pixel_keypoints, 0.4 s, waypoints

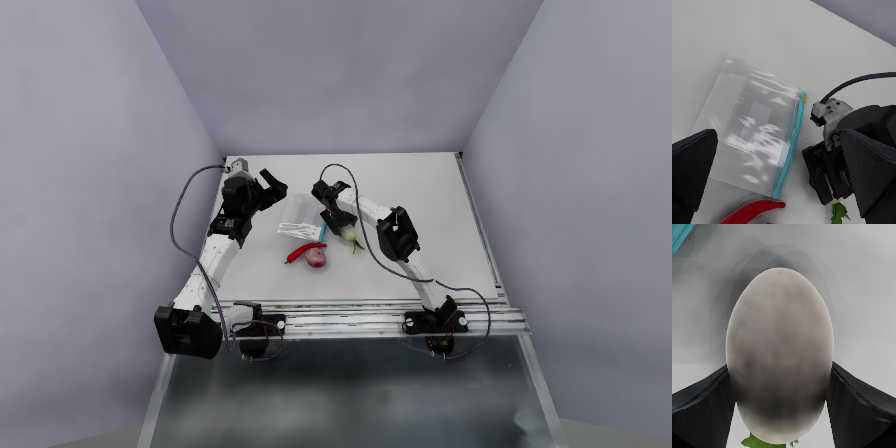R 37 19 1053, 11 33 94, 83 -55 10, 58. L -206 -107 860, 16 -59 79, 83 -35 -43, 89. Camera 951, -2 -50 -87

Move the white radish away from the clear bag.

R514490470510510477524505465 L423482500
